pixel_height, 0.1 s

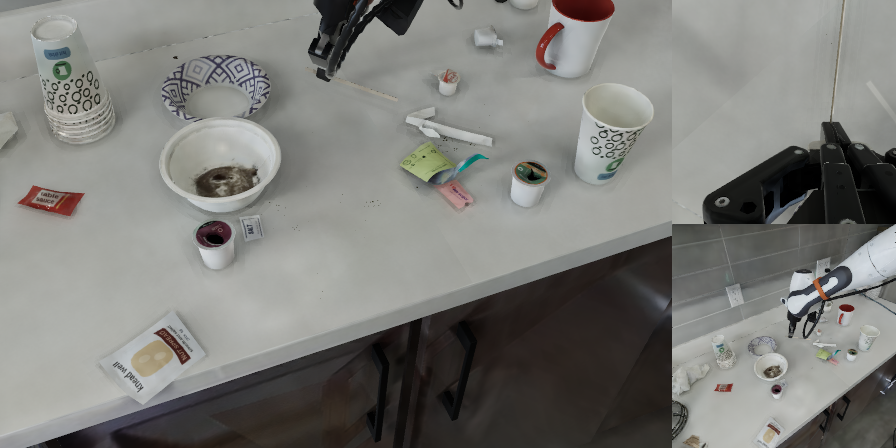R -9 682 872, -16 98 6, -36 -1 -93, 2. Camera 752, 1 76 65, 100 -1 0

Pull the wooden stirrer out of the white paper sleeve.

R311083037496500488498
